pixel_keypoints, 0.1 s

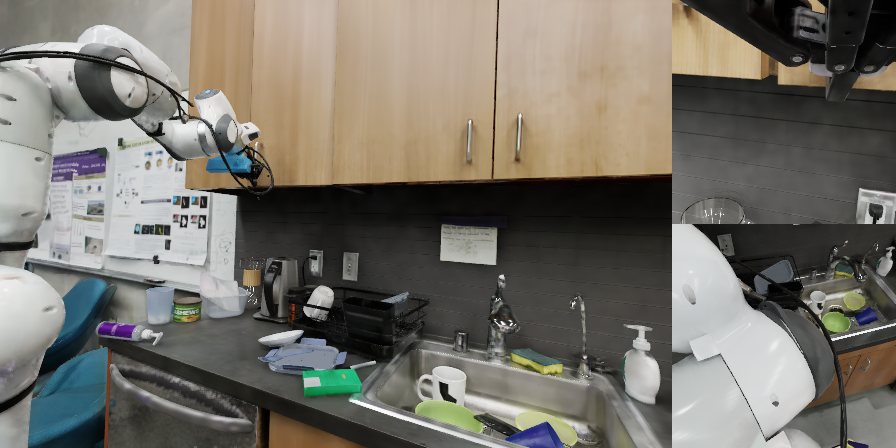R -285 -143 1135, 17 60 78, 97 3 -24, 0. Camera 504, 4 -100 0

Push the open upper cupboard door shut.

R407401509416439509424440507
